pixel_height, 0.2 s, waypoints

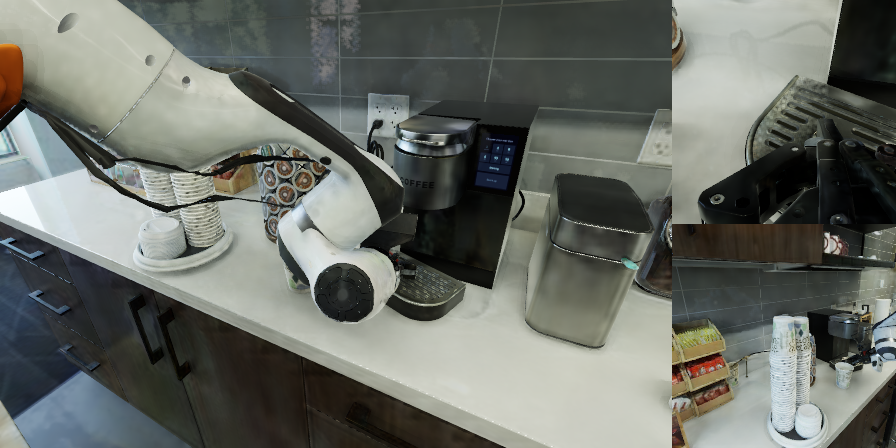R 97 408 597, 27 46 85, 95 0 -31, 0. Camera 460, -1 47 88, 100 2 0

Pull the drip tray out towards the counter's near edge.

R374275047498499500501
